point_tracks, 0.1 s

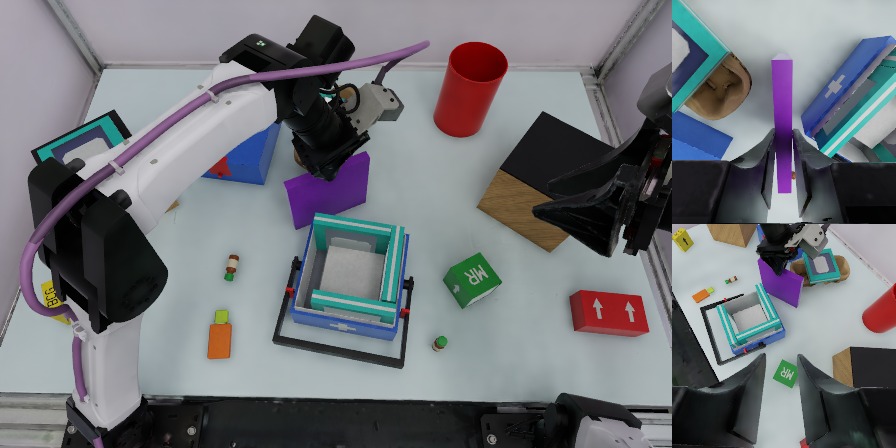R 222 -28 427, -74 -31 59, 58 -73 36, 34. L -10 -89 672, 40 25 88, 41 81 -42, 17. Camera 707, -1 -45 -89
0: (702.4, 234.4, 0.356)
1: (543.1, 215.6, 0.418)
2: (564.1, 178.5, 0.437)
10: (292.7, 135.8, 0.566)
11: (334.3, 177.1, 0.664)
12: (325.2, 159.7, 0.679)

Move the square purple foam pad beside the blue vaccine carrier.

0: (704.0, 235.7, 0.354)
1: (543.7, 216.6, 0.416)
2: (564.9, 179.0, 0.435)
10: (292.0, 135.4, 0.566)
11: (336.2, 183.2, 0.659)
12: (321.2, 154.9, 0.684)
